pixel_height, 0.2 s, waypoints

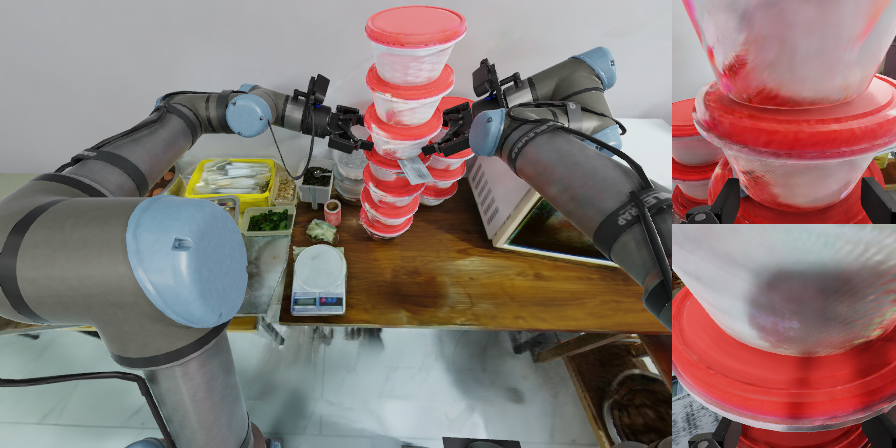R 202 402 553, -79 57 21, 26 1 96, 88. L 85 402 576, 97 23 -12, -13 0 -99, 88. Camera 767, -2 80 61, 100 2 0

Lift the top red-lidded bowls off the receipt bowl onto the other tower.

R425135381500501500500 L375131379500500500500
